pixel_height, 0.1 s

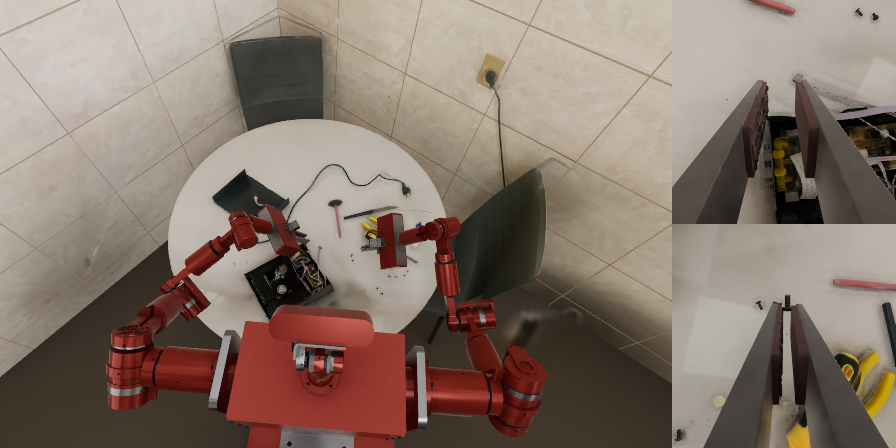R 128 1136 580, -52 82 23, -6 -31 95, 4. L -80 1146 621, 56 80 24, 45 -4 -89, 16. Camera 1225, 2 86 51, 100 -3 0

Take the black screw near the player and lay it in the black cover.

R366249089500500500496 L321240084515518490499
